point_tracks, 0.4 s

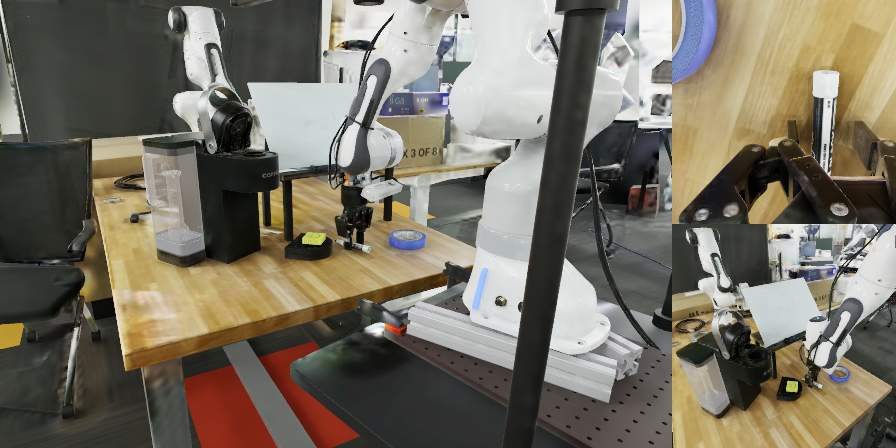R 50 54 1251, 0 95 31, -63 24 -73, 48. Camera 457, 0 -95 -31
0: (354.8, 201.4, 1.213)
1: (361.6, 240.4, 1.276)
2: (346.6, 247.1, 1.226)

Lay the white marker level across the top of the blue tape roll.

0: (354.7, 200.7, 1.214)
1: (356.3, 242.0, 1.259)
2: (351.8, 243.9, 1.244)
